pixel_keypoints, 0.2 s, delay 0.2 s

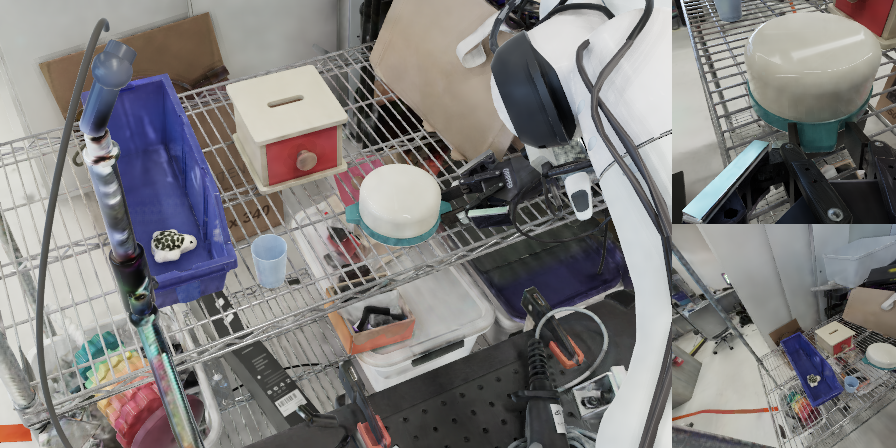R 170 -26 1190, -88 35 32, -4 -73 69, 43. Camera 856, 0 -69 -73

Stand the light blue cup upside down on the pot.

R686433499614500496608451500
